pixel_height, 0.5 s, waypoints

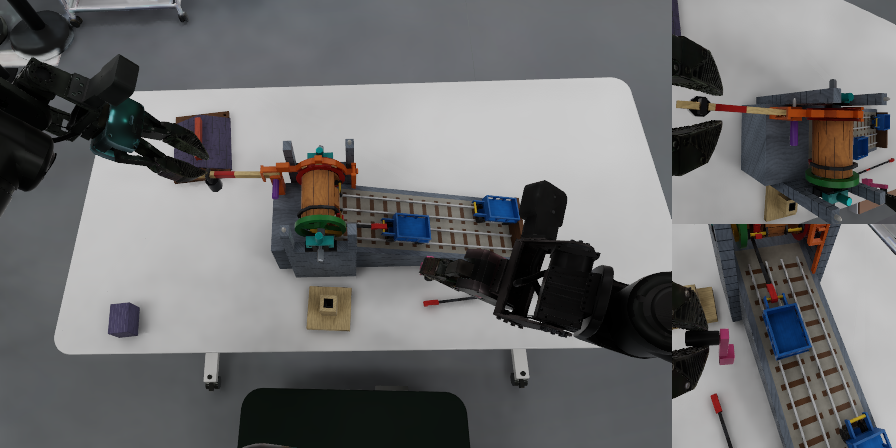R 124 704 211, -41 85 33, 84 49 -23, 13. L -247 660 391, 64 77 1, 1 0 -100, 25. Camera 860, -3 92 39, 100 4 0

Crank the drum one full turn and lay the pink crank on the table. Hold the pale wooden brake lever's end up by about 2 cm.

R468258148499507486487 L202164199500500500501
